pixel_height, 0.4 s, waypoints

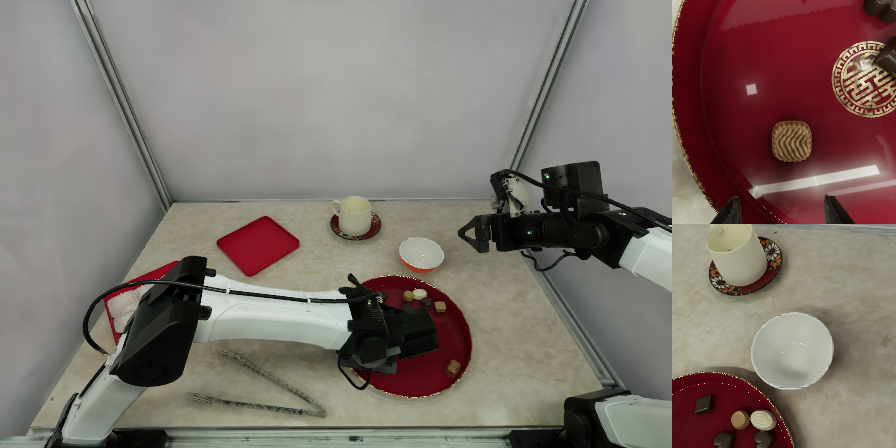R 293 429 489, -38 62 69, 92 17 35, 90. L 58 609 331, 7 89 45, 99 0 -15, 45. Camera 666, 0 64 77, 100 1 0

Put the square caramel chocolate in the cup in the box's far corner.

R482231237 L370346026505501499501
